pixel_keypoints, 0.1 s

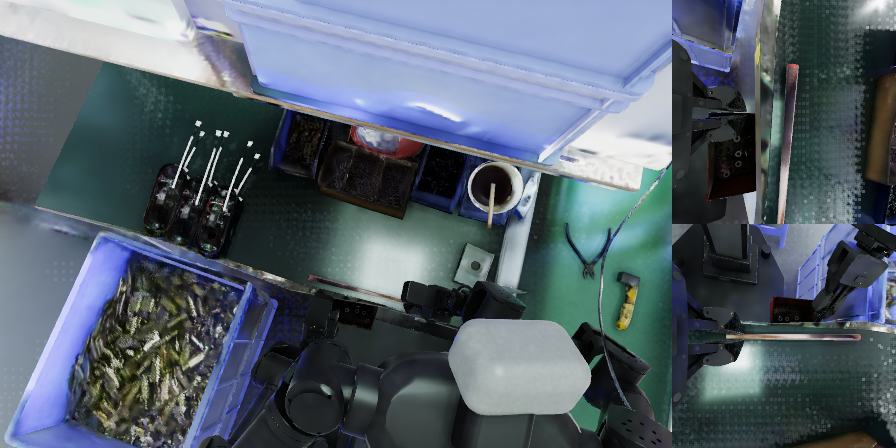R 185 201 1343, -40 10 91, 24 -95 21, 7. L -15 219 1411, 18 -35 92, 97 21 -12, 3. Camera 1367, 0 -21 -98

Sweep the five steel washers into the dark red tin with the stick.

R597619499569629497573602500 L485658499496624499491622499
